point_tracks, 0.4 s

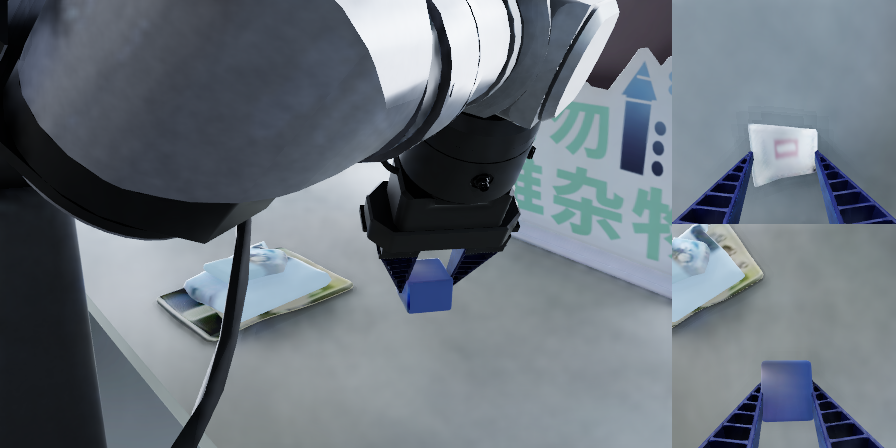R 79 50 647, -9 55 83, 99 -5 14, 40. L -206 -113 1187, 5 83 55, 96 11 -25, 59. Camera 378, 0 -93 -37
0: (454.7, 203.2, 0.547)
1: (391.5, 282.3, 0.642)
2: (457.0, 278.0, 0.651)
10: (199.6, 87.2, 1.121)
11: (233.0, 157.6, 1.177)
12: (188.7, 153.6, 1.197)

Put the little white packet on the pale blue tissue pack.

0: (454.6, 203.3, 0.547)
1: (395.2, 282.1, 0.643)
2: (453.0, 278.2, 0.651)
10: (203.7, 65.5, 1.030)
11: (238.5, 142.5, 1.087)
12: (194.4, 139.1, 1.105)
